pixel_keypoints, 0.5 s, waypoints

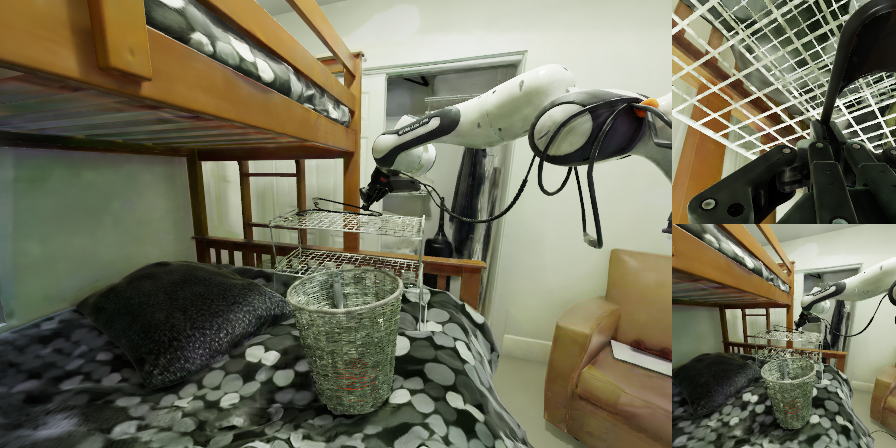R 109 -62 987, -36 71 61, -79 12 -60, 7. Camera 558, 0 -98 -20

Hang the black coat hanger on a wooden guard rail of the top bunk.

R592397306578439348574439362
